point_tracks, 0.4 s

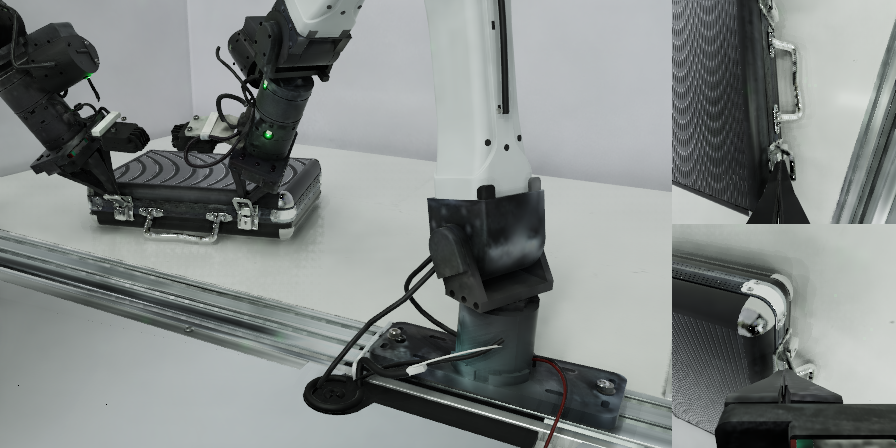R -116 -38 879, -34 66 67, -16 66 -73, 0. L -307 -47 914, 47 73 50, -26 66 -71, 0. Camera 318, 1 -95 -32
0: (272.7, 124.6, 0.799)
1: (249.4, 189.8, 0.886)
2: (245.5, 199.4, 0.872)
10: (49.3, 117.8, 0.854)
11: (106.0, 193.6, 0.907)
12: (113.4, 184.5, 0.921)

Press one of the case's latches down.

0: (265.4, 144.7, 0.780)
1: (248.4, 194.9, 0.882)
2: (244.4, 206.8, 0.871)
10: (37.3, 134.8, 0.838)
11: (104.4, 202.0, 0.902)
12: (111.3, 190.9, 0.913)
